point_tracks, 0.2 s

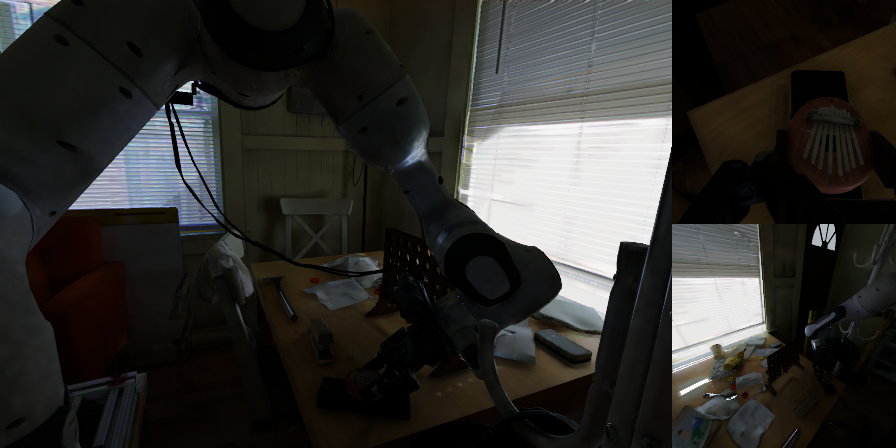R 54 273 569, -74 62 26, 15 -22 96, 60. Camera 430, 2 -98 -21
0: (423.3, 345.3, 0.538)
1: (365.6, 398.6, 0.530)
2: (368.4, 366.7, 0.607)

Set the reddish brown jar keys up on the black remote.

0: (424.5, 345.2, 0.537)
1: (367.3, 389.8, 0.548)
2: (368.8, 374.2, 0.587)
